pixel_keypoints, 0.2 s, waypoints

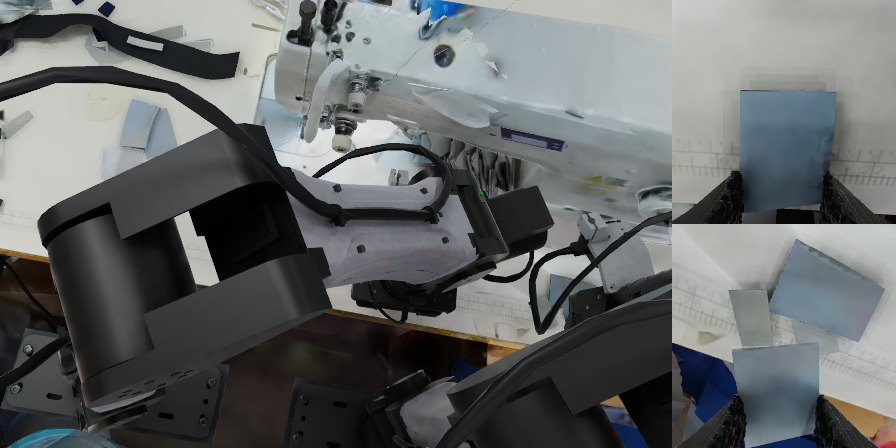R 269 111 685, -12 29 95, 97 -17 18, 35. L 59 74 710, -12 29 95, 99 15 8, 39. Camera 708, 12 -28 -95

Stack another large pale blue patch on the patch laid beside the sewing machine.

R816629501729662502772648500 L576561506574600506527591506
